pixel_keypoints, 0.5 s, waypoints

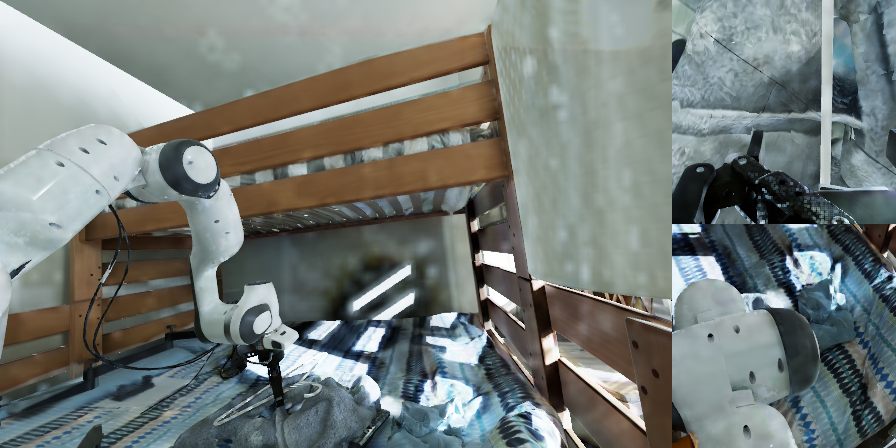R -167 501 795, 15 98 11, -32 -5 95, 88. Camera 503, -9 -99 11

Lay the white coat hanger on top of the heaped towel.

R432651498442725497437695498
